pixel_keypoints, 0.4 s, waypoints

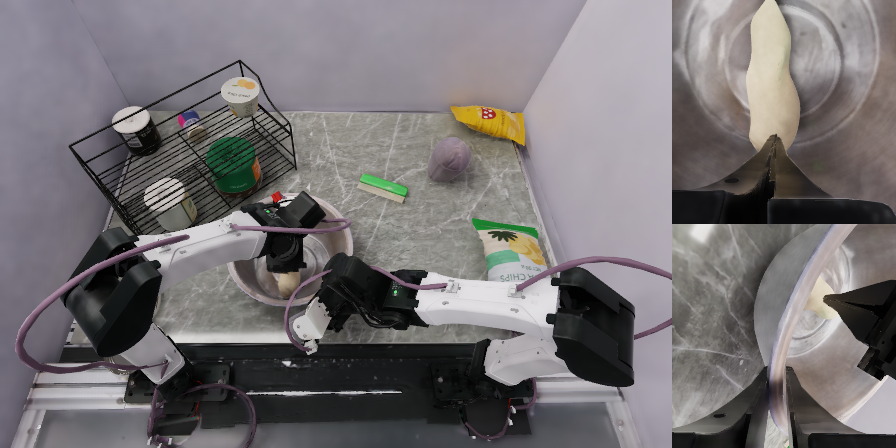R -23 135 803, -63 18 76, -53 -81 -24, 15. L -106 95 861, -3 18 98, 100 -3 4, 0. Camera 861, 2 -51 -86

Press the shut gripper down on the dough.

R528592500492605499485589501 L444587543453589537445590537
